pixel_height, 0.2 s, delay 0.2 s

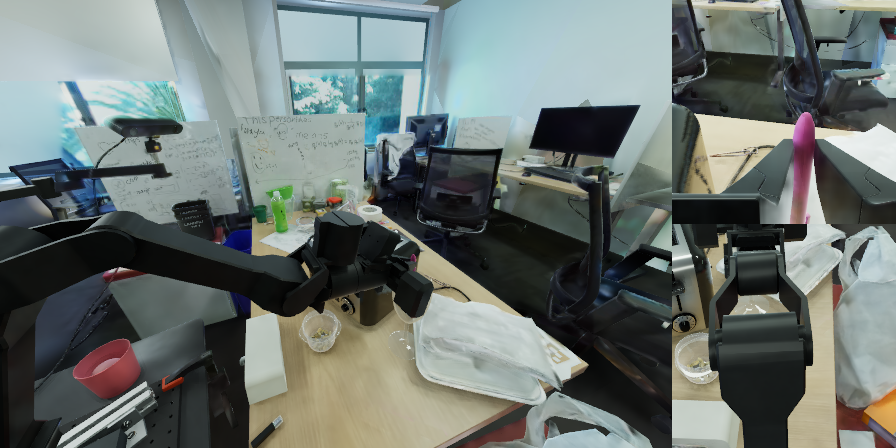R 132 262 352, 84 22 49, 50 1 -86, 7. Camera 523, -2 44 90, 100 4 0

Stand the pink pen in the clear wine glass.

R408270245500500500493
